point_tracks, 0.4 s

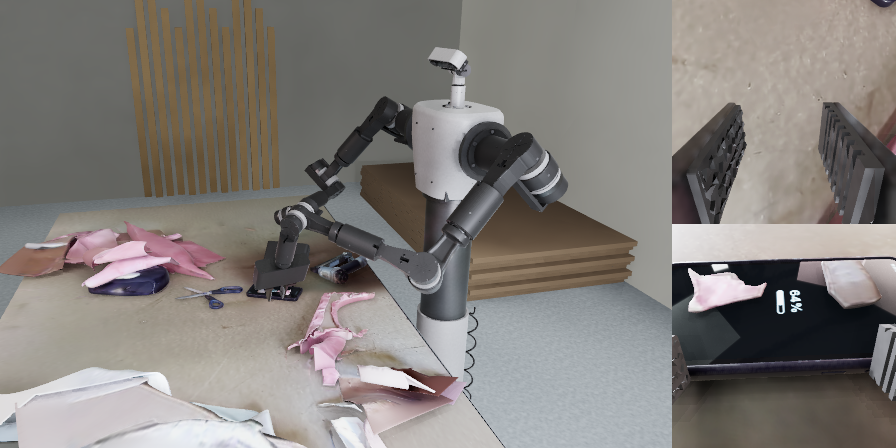R -185 189 1961, -17 82 -55, -98 -7 20, 80. L -170 198 1672, -21 69 70, 90 -15 42, 35. Camera 874, 0 -94 -34
0: (287.8, 250.5, 2.027)
1: (294.5, 282.5, 1.951)
2: (265.6, 279.7, 1.971)
10: (281.9, 267.3, 1.589)
11: (284.7, 292.4, 1.684)
12: (266.6, 296.3, 1.661)

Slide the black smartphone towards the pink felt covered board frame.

0: (289.1, 251.1, 2.023)
1: (294.9, 283.3, 1.947)
2: (266.1, 280.1, 1.969)
10: (281.7, 268.4, 1.588)
11: (284.7, 293.4, 1.684)
12: (266.6, 297.2, 1.661)
